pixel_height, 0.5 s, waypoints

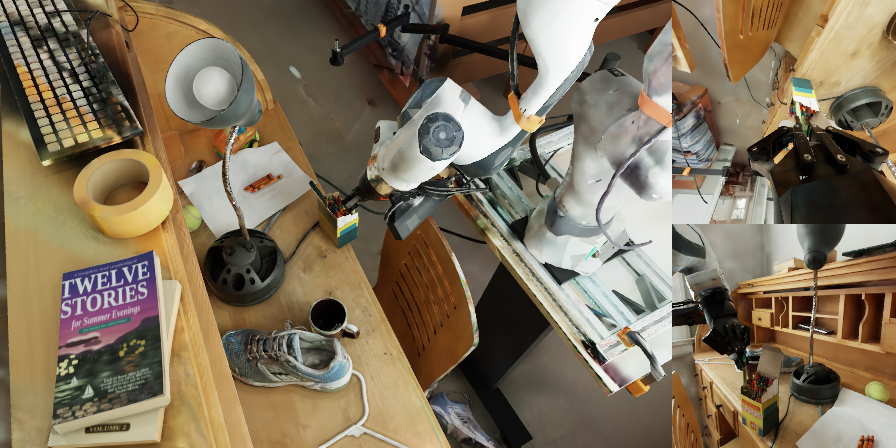R 39 793 601, -30 88 36, -72 4 -69, 6. Camera 954, 0 83 56, 100 0 0

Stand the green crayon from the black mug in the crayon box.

R354203138500501500494
